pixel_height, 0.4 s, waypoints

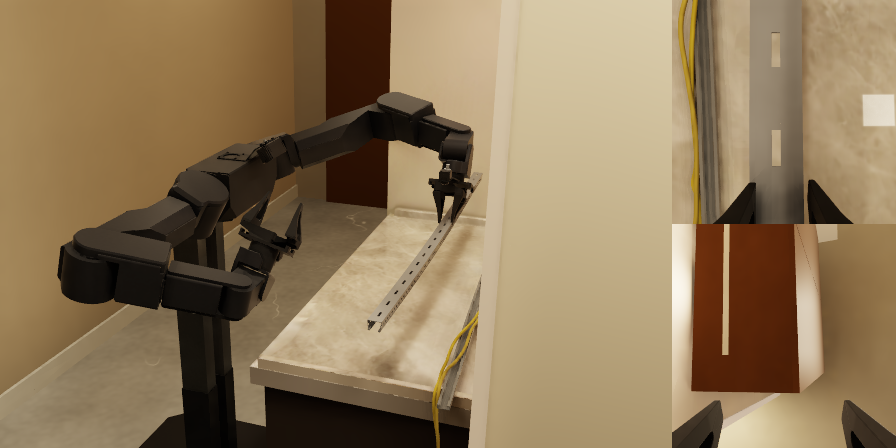R -100 466 1394, 38 -82 43, -92 -26 31, 64. L 264 618 1725, -17 89 -43, -94 -1 35, 26. Base. Camera 805, 0 34 94, 100 0 0

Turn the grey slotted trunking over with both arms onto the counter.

R284204338499500500501 L444239136500500500474 B500500499
